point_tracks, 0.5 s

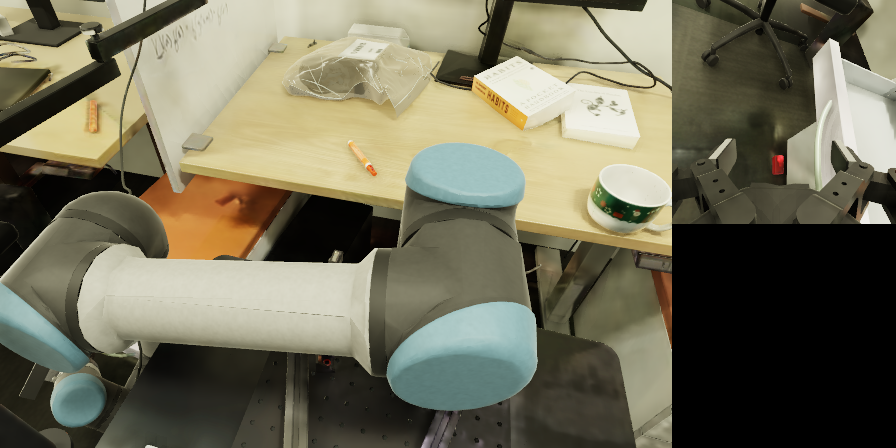R -559 304 939, -52 7 85, 32 -91 27, 85. Camera 1053, 0 -71 -71
0: (77.9, 377.5, 0.836)
1: (65.8, 389.2, 0.925)
2: (88.9, 340.9, 0.953)

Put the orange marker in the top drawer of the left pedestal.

0: (104.2, 343.2, 0.842)
1: (69.4, 356.8, 0.899)
2: (84.7, 323.7, 0.928)
